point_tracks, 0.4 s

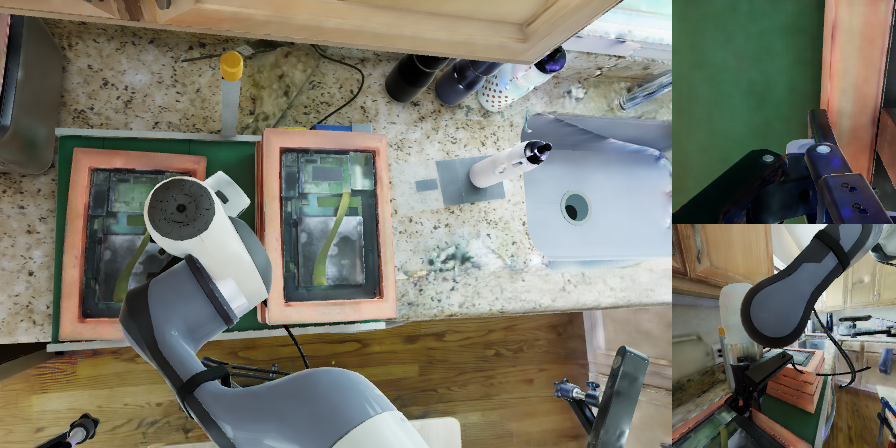R -248 29 801, -25 14 96, -97 -3 -25, 25. Camera 934, 24 -13 -96
0: (192.3, 231.8, 0.686)
1: (209.2, 240.6, 0.806)
2: (182.9, 240.0, 0.795)

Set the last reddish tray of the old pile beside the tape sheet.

0: (186.1, 221.1, 0.590)
1: (198.3, 232.2, 0.708)
2: (184.9, 232.0, 0.703)
